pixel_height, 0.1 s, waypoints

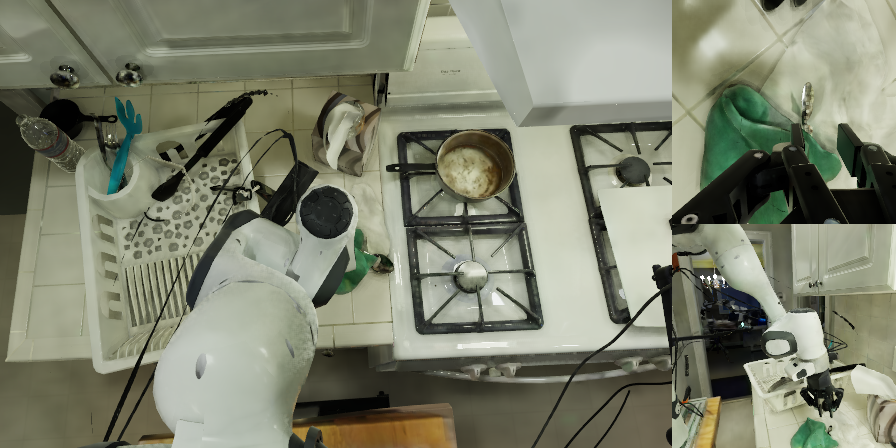R -14 896 255, -1 98 22, 56 -18 81, 32. Camera 975, 0 96 28, 100 0 0

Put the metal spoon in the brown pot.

R327227044492500500499
